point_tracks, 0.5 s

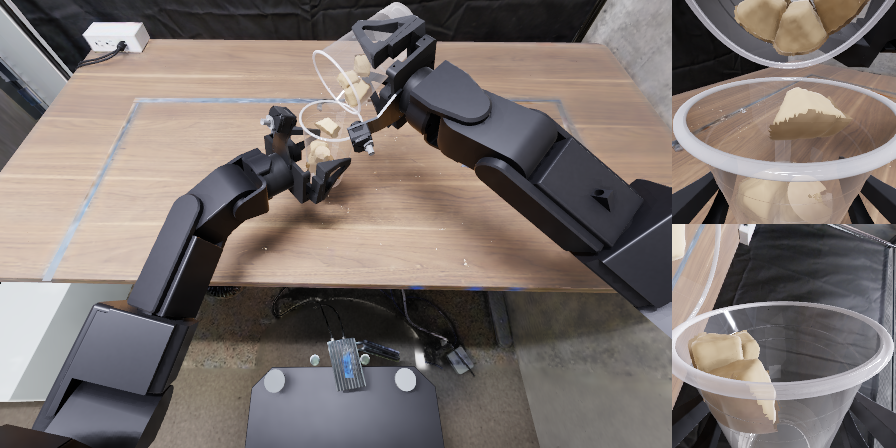R 41 -228 405, -63 -68 37, -23 -29 -93, 79. L -11 -124 493, 77 -47 43, 63 68 -39, 78. Base. Camera 492, 0 -50 -87
0: (432.9, 103.1, 0.360)
1: (370.7, 82.7, 0.451)
2: (360.9, 22.6, 0.359)
10: (265.8, 178.4, 0.442)
11: (348.3, 167.0, 0.475)
12: (311.6, 132.5, 0.512)
base: (0.000, 0.000, 0.000)

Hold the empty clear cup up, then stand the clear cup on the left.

0: (429.1, 101.9, 0.352)
1: (370.0, 77.7, 0.441)
2: (350.7, 25.5, 0.352)
10: (266.2, 177.7, 0.441)
11: (348.3, 165.7, 0.474)
12: (312.5, 132.1, 0.510)
